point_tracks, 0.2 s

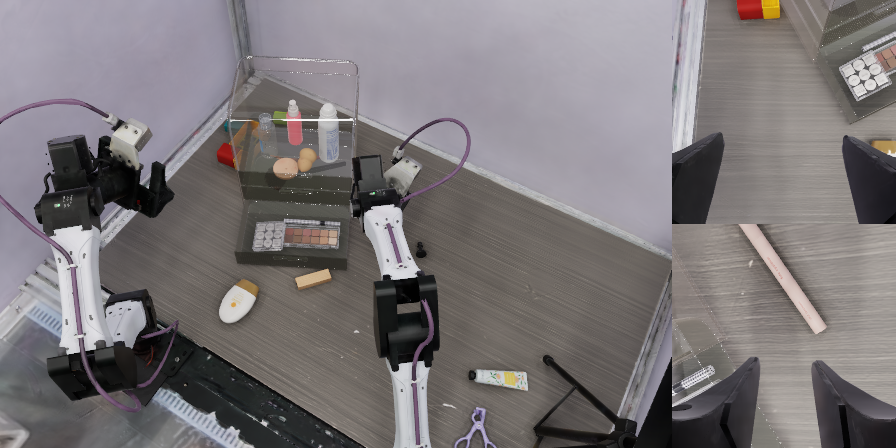R 92 -15 1365, 25 -6 97, 82 54 -18, 36. L -342 -75 1171, 44 -35 83, 86 43 -28, 80. Camera 1215, 0 -54 -84
0: (367.4, 220.1, 1.249)
1: (368.0, 209.9, 1.370)
2: (389.7, 223.8, 1.360)
10: (103.0, 204.2, 1.072)
11: (172.8, 194.8, 1.157)
12: (130.7, 172.3, 1.185)

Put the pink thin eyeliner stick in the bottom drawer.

0: (376.9, 217.0, 1.251)
1: (368.5, 203.4, 1.370)
2: (393.0, 211.1, 1.366)
10: (103.0, 204.0, 1.072)
11: (172.7, 194.5, 1.157)
12: (130.8, 172.2, 1.185)
